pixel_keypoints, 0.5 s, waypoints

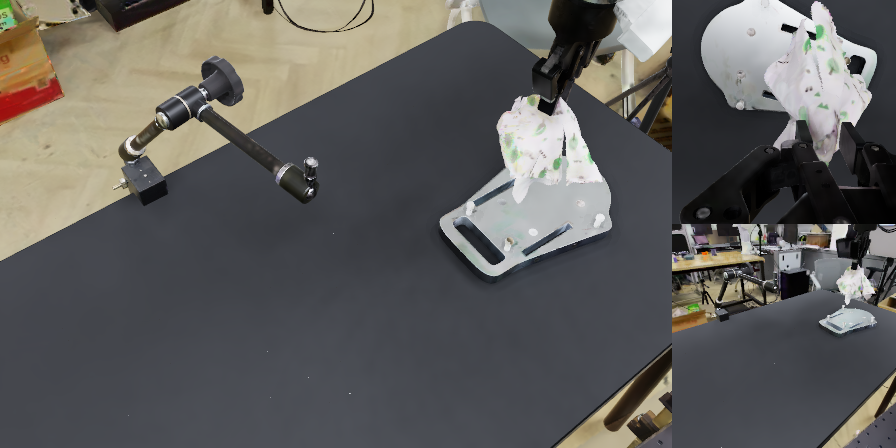R 279 -160 909, 0 61 79, -66 59 -46, 25. Camera 883, 0 -60 -80

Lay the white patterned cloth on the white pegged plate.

R737271593717365577710377591
